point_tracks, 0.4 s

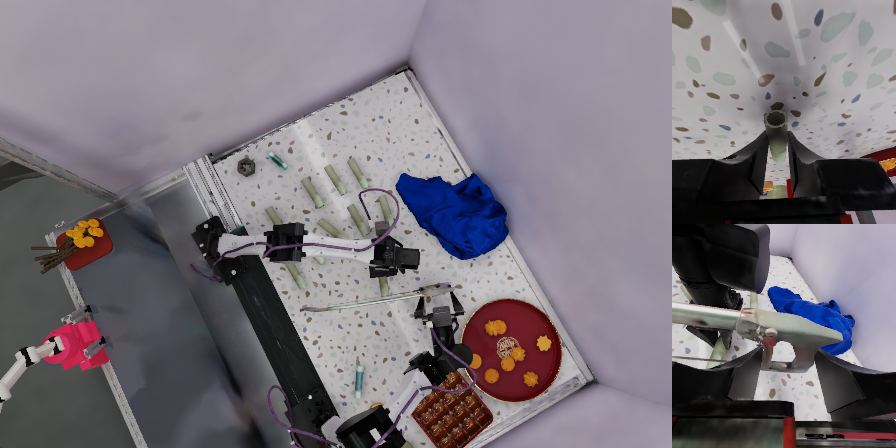R 274 182 1253, -10 -96 27, 96 -16 -23, 72. L 140 147 1394, 6 14 99, 99 -13 -4, 25. Camera 1434, 0 -16 -99
0: (443.4, 335.7, 1.221)
1: (419.4, 292.9, 1.264)
2: (453.3, 288.5, 1.243)
10: (383.7, 270.7, 1.275)
11: (389.5, 271.5, 1.393)
12: (374.7, 273.4, 1.395)

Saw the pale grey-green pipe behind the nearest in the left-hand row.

0: (441.7, 334.1, 1.246)
1: (426.3, 291.3, 1.288)
2: (444.5, 289.0, 1.274)
10: (386.4, 274.5, 1.283)
11: (387.2, 275.6, 1.401)
12: (380.7, 276.6, 1.401)
